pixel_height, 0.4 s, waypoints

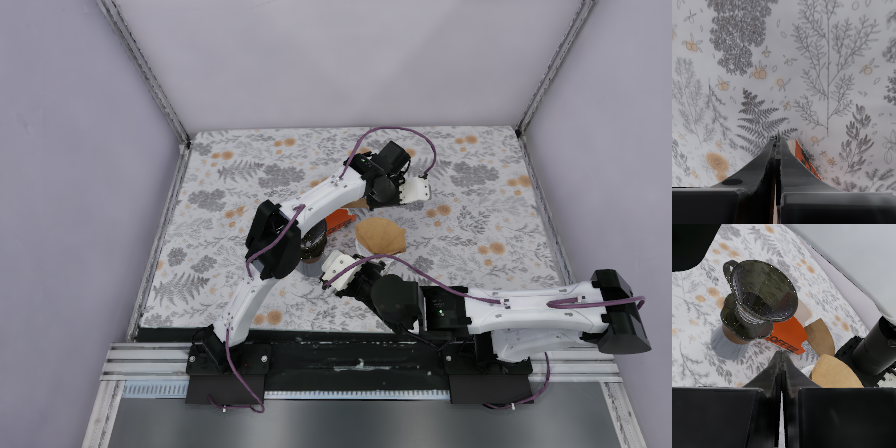R -16 662 313, -65 16 75, 60 -49 63, 0. L 87 841 555, 37 89 27, 0 29 -96, 0. Camera 947, -4 86 50, 100 4 0

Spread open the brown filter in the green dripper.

R342255285499499500500 L385192147494492486500
